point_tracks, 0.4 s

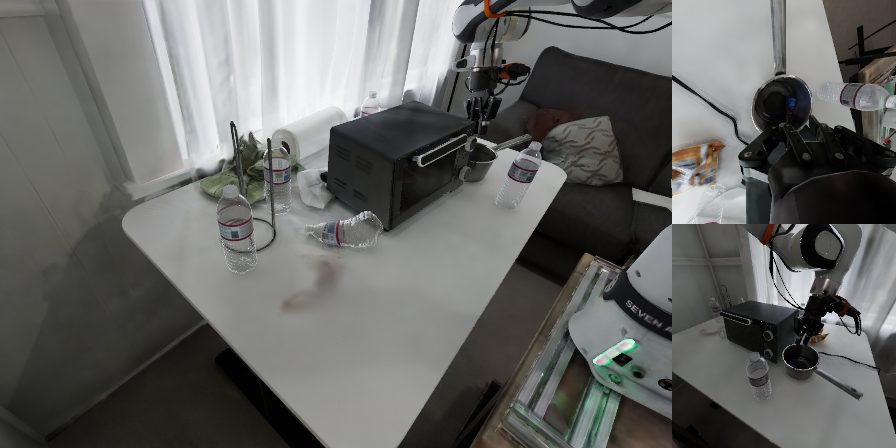R 433 -284 990, 4 95 32, 25 30 -92, 36. Camera 530, 7 -77 -63
0: (482.9, 87.6, 0.951)
1: (472.8, 130.0, 1.016)
2: (484.9, 130.7, 0.964)

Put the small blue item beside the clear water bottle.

0: (480.2, 95.9, 0.973)
1: (471.1, 137.4, 1.032)
2: (482.6, 137.6, 0.979)
